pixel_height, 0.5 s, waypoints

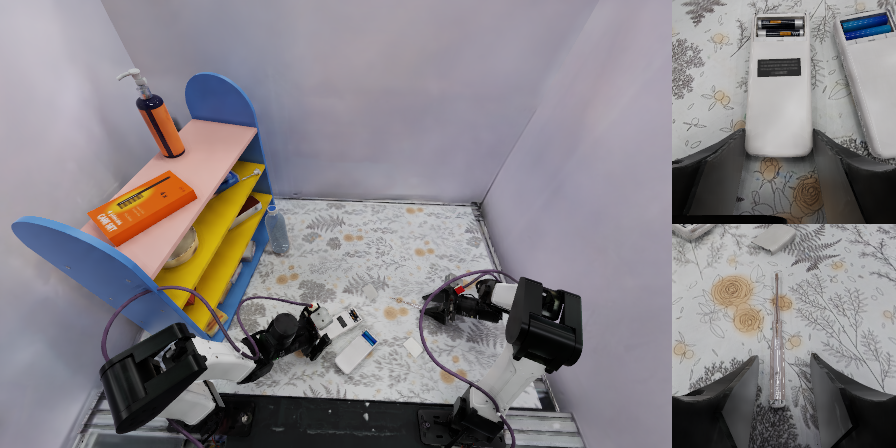R 284 831 376, -90 27 35, 36 -1 93, 41. L -22 837 289, 75 46 47, 53 0 -85, 54. Camera 859, 1 77 64, 100 -1 0

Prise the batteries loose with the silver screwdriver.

R422306019501499500499 L325332023500500500486
